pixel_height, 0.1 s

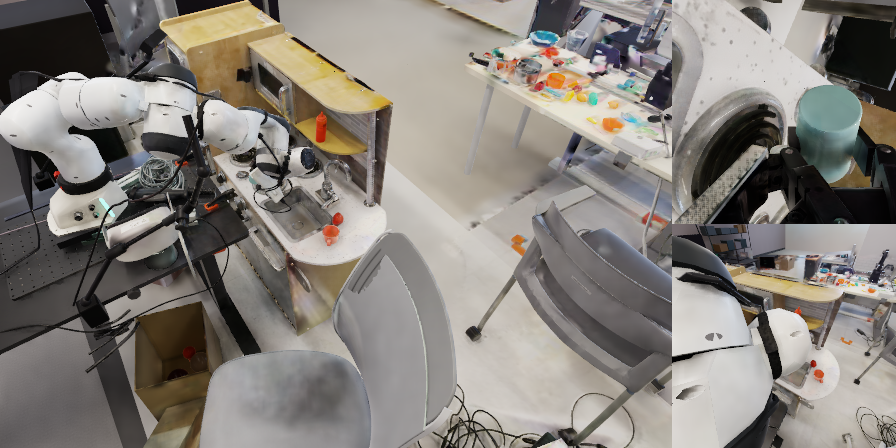R -297 1041 1262, -63 60 49, -60 -78 18, 44. Camera 1118, 0 72 69, 100 0 0

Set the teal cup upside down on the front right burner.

R256174077468533534460
